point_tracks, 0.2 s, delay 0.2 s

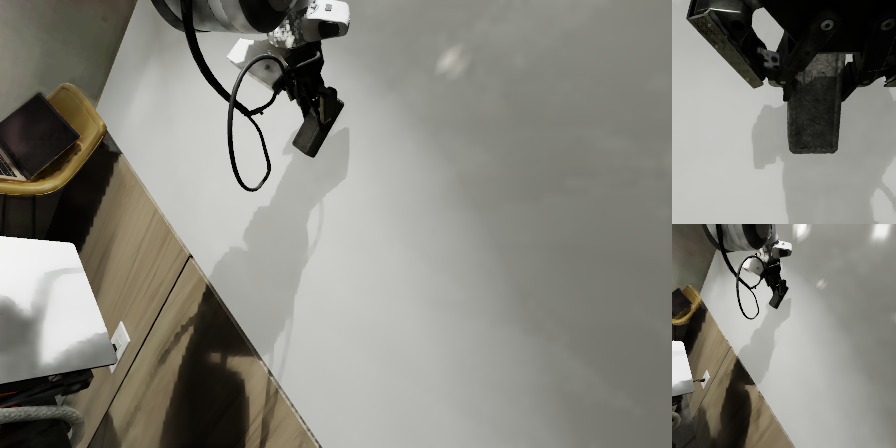R -40 -206 656, 14 56 82, 65 57 -50, 49. Camera 511, 53 -81 -24
0: (302.4, 64.2, 0.558)
1: (305.5, 114.6, 0.674)
2: (327.0, 128.7, 0.639)

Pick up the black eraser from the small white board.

0: (321.9, 74.5, 0.529)
1: (328.8, 128.5, 0.635)
2: (338.6, 135.1, 0.621)
